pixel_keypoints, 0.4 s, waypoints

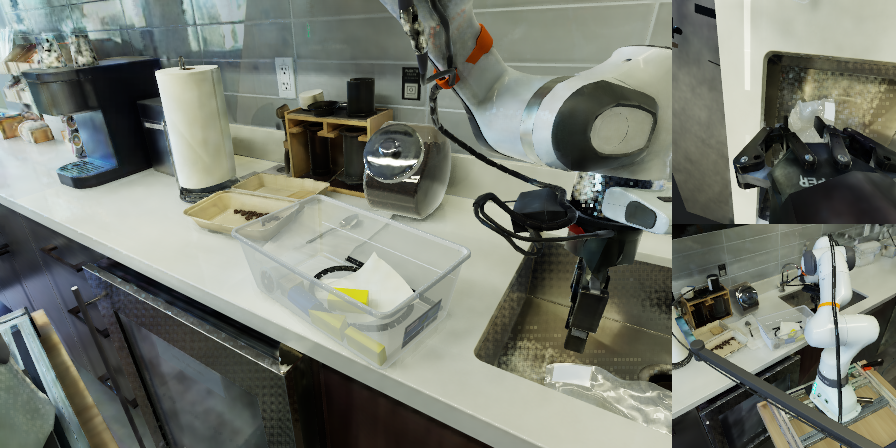R 315 145 544, -6 94 33, 48 -26 84, 51. Camera 419, -6 -89 -45

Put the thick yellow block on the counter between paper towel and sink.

R739381400717547402715515422
